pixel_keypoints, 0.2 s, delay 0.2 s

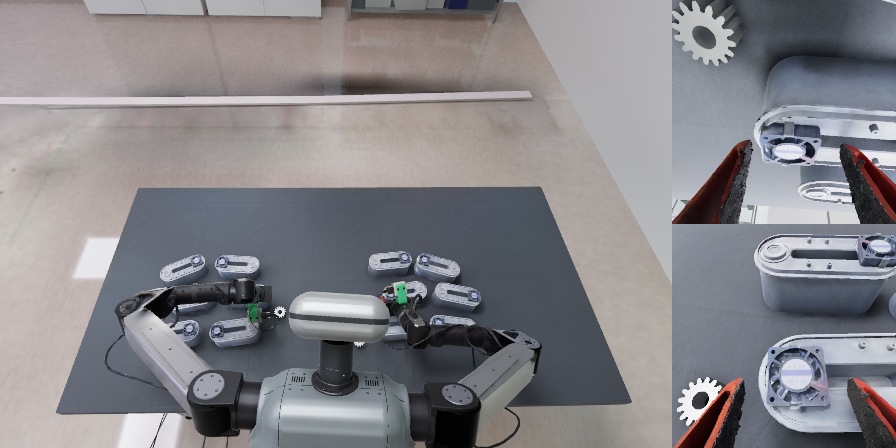R 193 252 1311, -18 -29 94, 98 -14 15, 59. L -262 236 1303, -1 20 98, -100 5 -2, 58. Camera 1303, 2 -57 -82

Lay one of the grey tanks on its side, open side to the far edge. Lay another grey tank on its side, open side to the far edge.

R567638505546613505565608504 L417604504413607504436605504
